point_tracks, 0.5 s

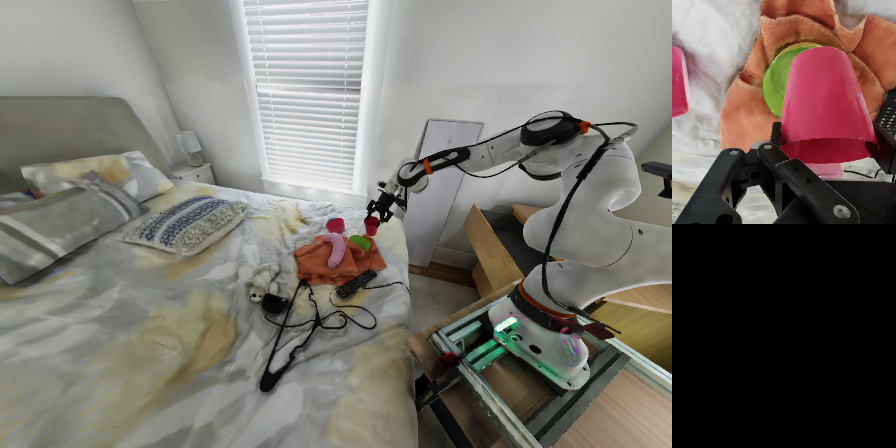R 182 -7 995, -48 84 25, 54 51 -67, 72. Camera 693, 3 -83 -56
0: (384.8, 202.2, 0.965)
1: (366.0, 218.2, 1.025)
2: (378.1, 227.3, 0.964)

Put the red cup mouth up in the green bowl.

0: (380.7, 207.1, 0.980)
1: (362.0, 222.8, 1.008)
2: (368.6, 228.3, 0.974)
